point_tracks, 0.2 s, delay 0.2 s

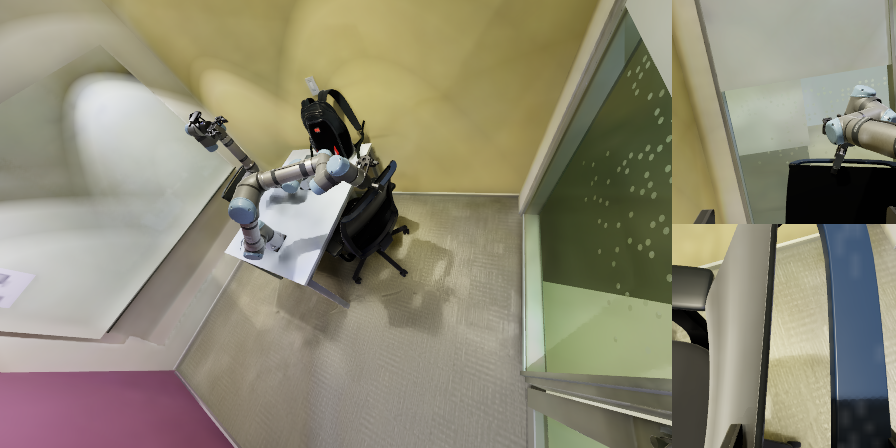R 195 -170 975, 63 15 76, 69 34 -64, 70. L -646 -561 1159, 90 13 -41, -27 92 -28, 87. Camera 978, -42 -53 -74
0: (363.2, 181.2, 0.884)
1: (368.9, 186.9, 1.004)
2: (384.1, 191.2, 0.946)
10: (210.4, 127.9, 1.208)
11: (219.8, 134.0, 1.144)
12: (227.7, 119.4, 1.174)

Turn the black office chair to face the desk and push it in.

0: (363.2, 179.9, 0.888)
1: (368.9, 185.8, 1.008)
2: (383.9, 189.9, 0.951)
